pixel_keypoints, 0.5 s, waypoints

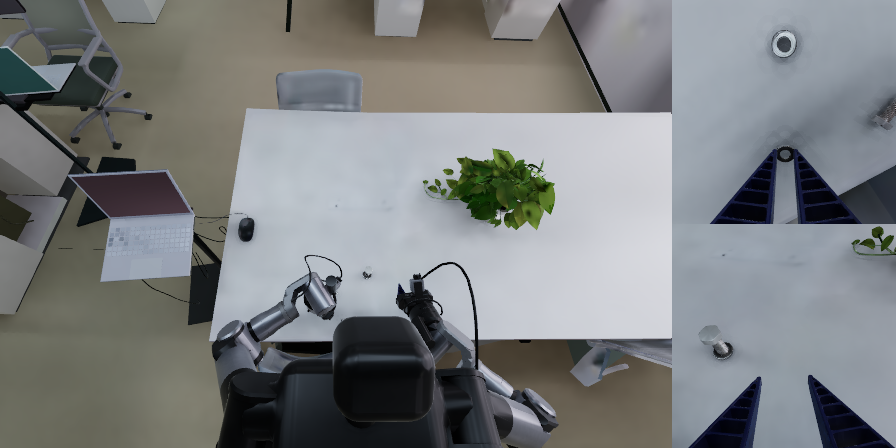R 257 221 1163, -15 -47 87, 98 -16 9, 46. L -62 332 1210, 2 42 91, 78 56 -28, 18. Camera 1256, 1 -45 -89

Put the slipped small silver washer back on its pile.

R582624500559592500579587500 L491604511495617512489611509
